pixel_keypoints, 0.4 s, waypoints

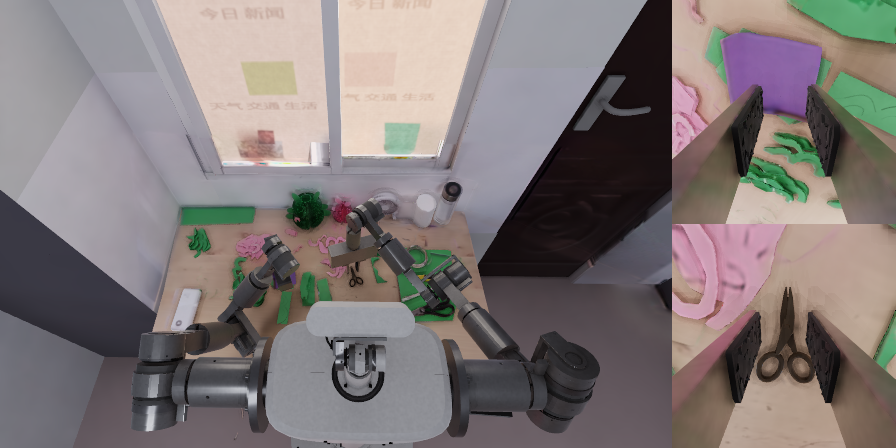R 60 167 1378, 2 55 83, 96 -25 14, 29. L -188 173 1313, -4 36 93, 33 88 -33, 28. Camera 1276, -3 -55 -84

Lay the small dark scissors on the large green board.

R517546511512571511521568509 L443560501448580502444566500
